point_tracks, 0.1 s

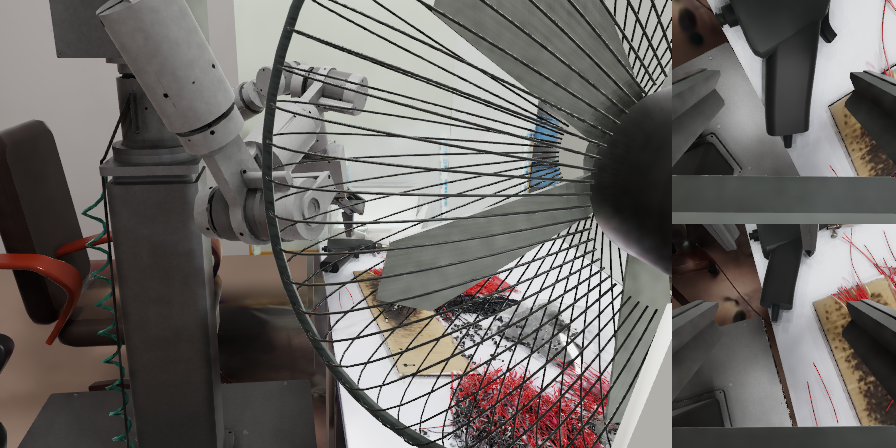R -14 2 1169, 10 61 78, 98 6 -17, 73. L -9 27 1286, 19 94 27, 92 -8 -38, 74. Camera 476, 0 -95 -30
0: (321.7, 184.3, 1.075)
1: (305.8, 223.7, 1.177)
2: (352.3, 226.5, 1.161)
10: (320.6, 183.1, 1.254)
11: (352.1, 235.0, 1.268)
12: (312.2, 238.2, 1.304)

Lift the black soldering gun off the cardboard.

0: (321.8, 184.4, 1.075)
1: (305.6, 223.8, 1.177)
2: (352.6, 226.5, 1.161)
10: (322.7, 187.9, 1.254)
11: (354.3, 239.6, 1.269)
12: (314.3, 242.9, 1.304)
